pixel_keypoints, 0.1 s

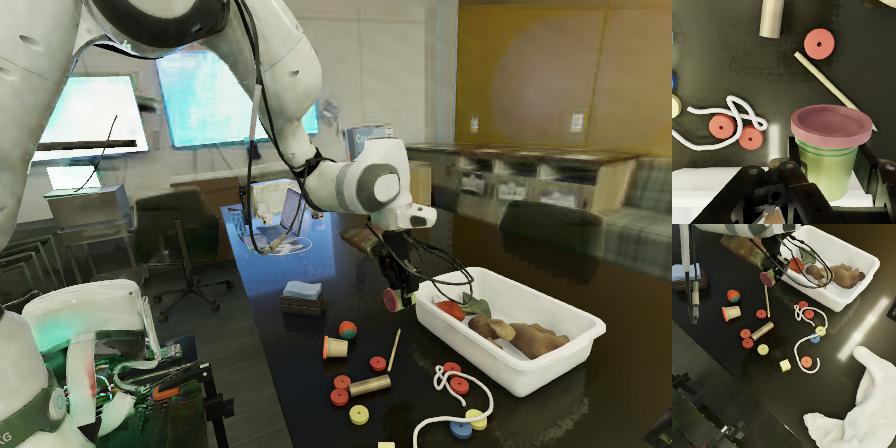R 145 163 738, 15 95 28, -37 -21 91, 43. Camera 555, -7 -95 -30

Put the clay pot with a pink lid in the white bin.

R579532494585610522579604473
